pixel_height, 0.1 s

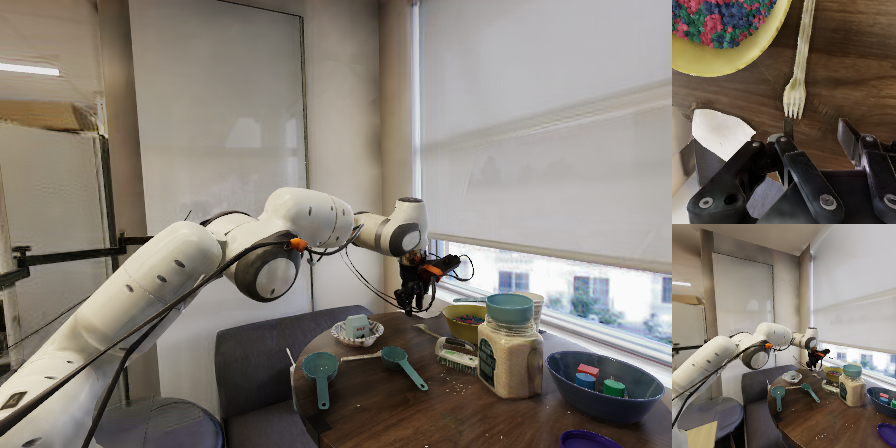R 226 335 960, 8 95 29, -77 24 -58, 46. Camera 407, 0 8 100, 100 2 0

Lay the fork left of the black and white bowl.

R419312060501512503499
